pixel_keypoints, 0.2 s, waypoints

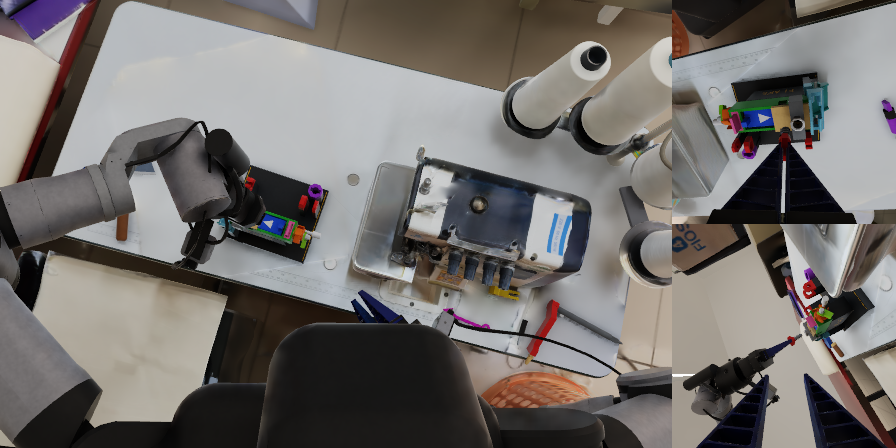R 41 126 967, -58 -77 27, -28 50 82, 37. L -163 -25 1004, 6 20 98, -89 -43 14, 5. Camera 1159, 0 -18 -98

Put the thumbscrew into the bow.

R569701500531602498519623502 L389451501399473500409480502
